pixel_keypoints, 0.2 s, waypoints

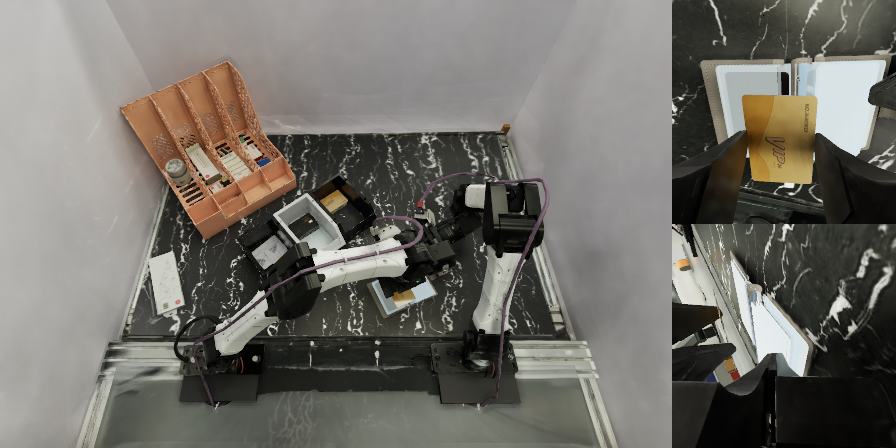R 230 115 1016, -79 54 30, 48 24 84, 0. L 159 155 960, -7 16 98, 92 -38 13, 53. Camera 962, -2 -51 -86

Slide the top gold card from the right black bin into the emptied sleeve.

R622530500582563501584564501 L569596526564589523543602520
